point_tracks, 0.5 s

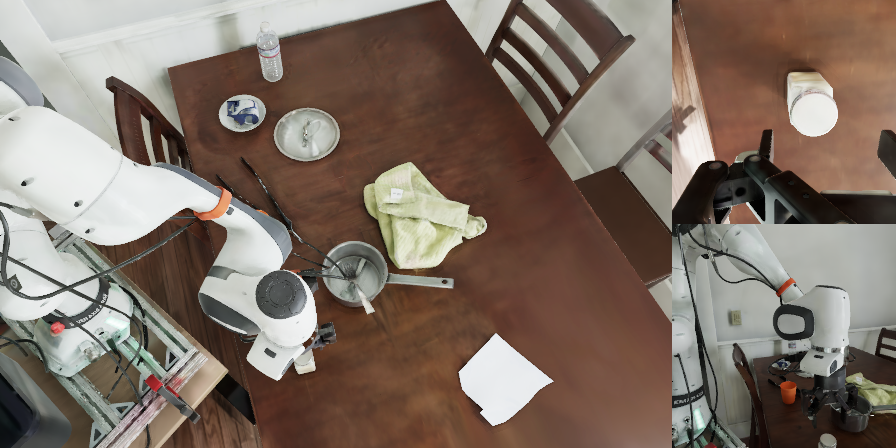R -71 254 955, 1 45 89, 97 -21 9, 78. Camera 1123, 0 -45 -89
0: (295.6, 335.0, 0.848)
1: (277.1, 355.3, 0.950)
2: (324.4, 343.8, 0.959)

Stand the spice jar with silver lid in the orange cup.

0: (295.2, 335.2, 0.852)
1: (276.3, 355.5, 0.954)
2: (323.6, 344.4, 0.963)
